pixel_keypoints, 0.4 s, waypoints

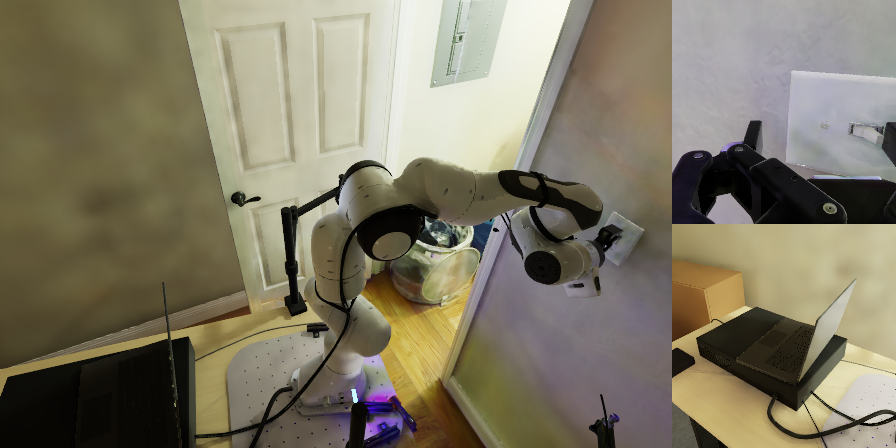R 686 67 990, 79 -6 61, 30 -83 -47, 84. Camera 1000, 0 -76 -65

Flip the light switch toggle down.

R739557499746572498769527503
